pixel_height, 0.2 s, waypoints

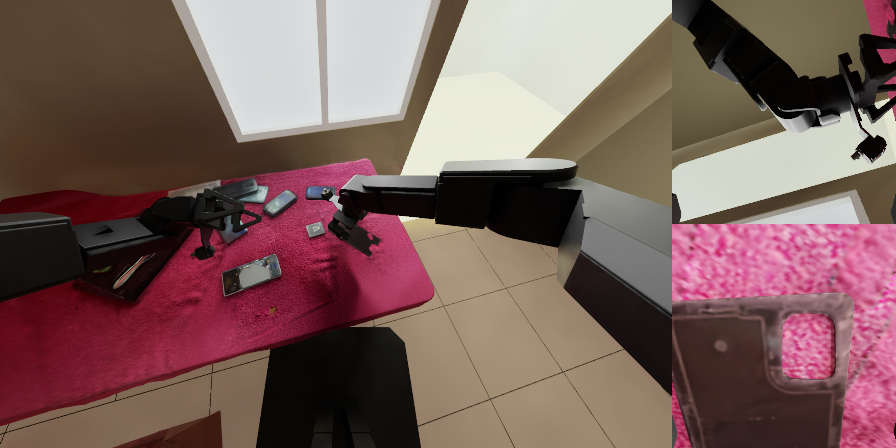R 52 546 329, 0 100 1, 60 0 80, 99. L -197 383 263, 100 0 0, 0 94 34, 99. Base. Camera 563, 1 85 53, 100 -1 0

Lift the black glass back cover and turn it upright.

R350227016500500500500 L249214181500500500501 B500500500
